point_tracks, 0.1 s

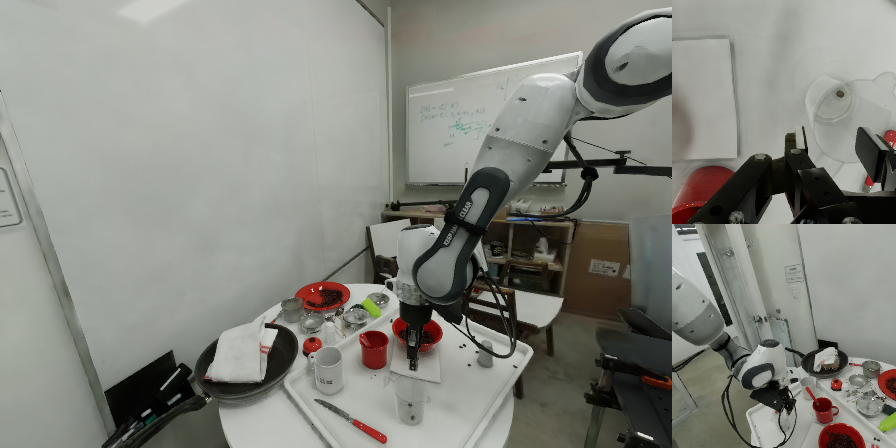R 194 343 676, 2 99 16, -36 15 -92, 38. Camera 649, -6 -97 -25
0: (414.9, 316.0, 0.657)
1: (414.6, 353.8, 0.702)
2: (412.3, 368.1, 0.649)

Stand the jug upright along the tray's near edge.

0: (413.2, 317.3, 0.659)
1: (413.3, 355.0, 0.704)
2: (410.8, 369.4, 0.650)
